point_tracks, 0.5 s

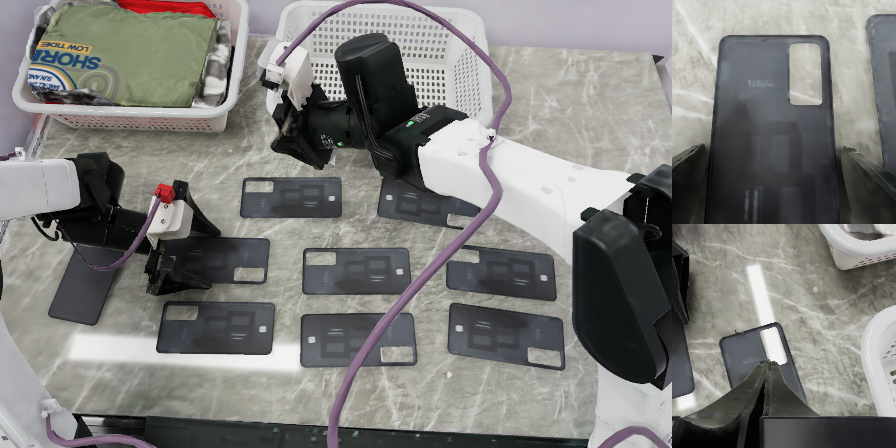R -79 -112 678, -86 -9 50, 30 -87 38, 2. L -189 47 742, 90 21 37, -2 89 -45, 84. Camera 702, 0 -46 -89
0: (355.8, 142.3, 0.619)
1: (275.2, 148.6, 0.674)
2: (280.9, 135.3, 0.682)
10: (124.0, 239.3, 0.698)
11: (204.3, 288.7, 0.719)
12: (214.1, 224.2, 0.766)

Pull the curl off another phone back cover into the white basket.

0: (411.5, 72.2, 0.613)
1: (349.4, 59.4, 0.697)
2: (360.4, 53.0, 0.703)
10: (110.2, 223.5, 0.664)
11: (196.7, 272.8, 0.698)
12: (204.5, 202.3, 0.731)
